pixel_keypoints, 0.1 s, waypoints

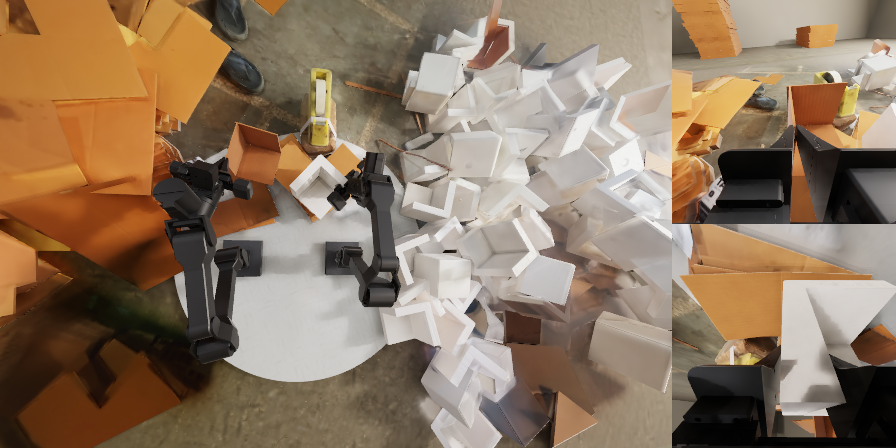R 16 -149 722, -48 -28 83, -66 74 -13, 24. L -309 -173 549, 12 -88 46, 95 24 22, 1. Camera 867, 19 -8 -98

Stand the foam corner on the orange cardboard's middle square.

R523445501506436499502442503 L372460498392408498387406502
